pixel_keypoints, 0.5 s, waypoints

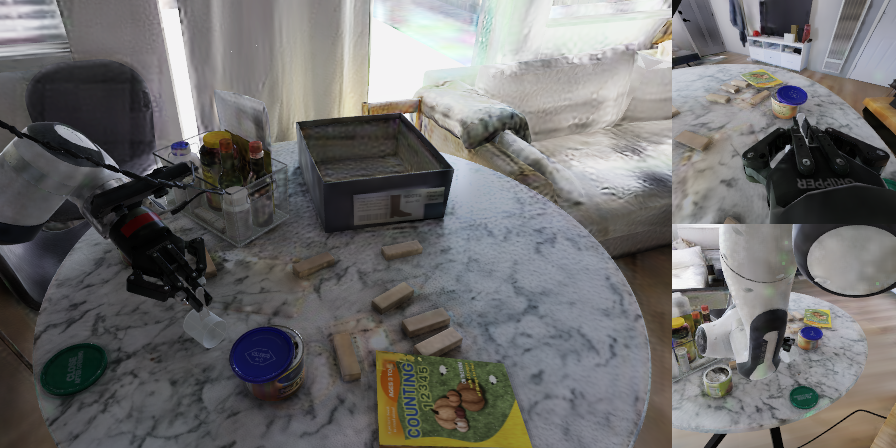R -195 109 669, 71 67 -22, -62 44 -65, 13. Camera 566, 1 -81 -58

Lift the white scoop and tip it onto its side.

R313529499369608494358620506
